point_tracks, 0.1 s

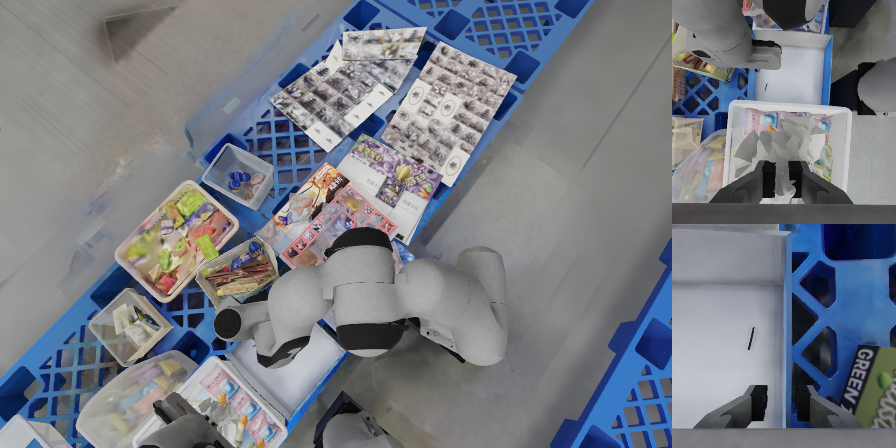R -253 310 1135, 1 27 96, -75 -63 18, 24. L -291 456 836, 0 27 96, 78 60 -17, 10. Camera 1235, 0 -27 -96
0: (244.5, 324.1, 1.019)
1: (259.1, 329.2, 1.131)
2: (249.1, 319.5, 1.139)
10: (187.9, 439.5, 0.721)
11: (213.2, 428.5, 0.834)
12: (203.8, 419.5, 0.839)

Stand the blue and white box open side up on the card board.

0: (243.4, 324.6, 1.024)
1: (257.2, 328.8, 1.136)
2: (248.9, 320.8, 1.143)
10: (187.9, 439.7, 0.721)
11: (211.6, 427.2, 0.834)
12: (205.3, 421.1, 0.838)
